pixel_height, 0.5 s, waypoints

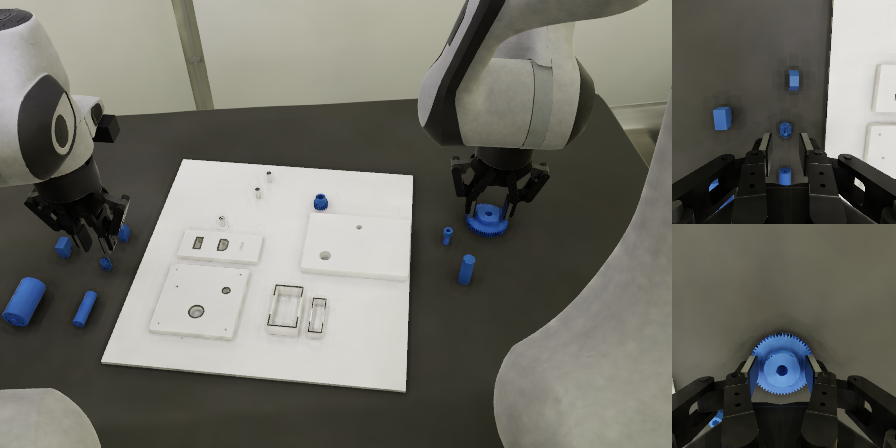R 228 671 646, 0 100 0, 99 0 -12, 42. L -330 640 557, 1 100 0, 99 -1 -11, 25. Camera 702, 0 74 67, 100 0 0

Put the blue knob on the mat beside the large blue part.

R454179084500500500499 L095239061
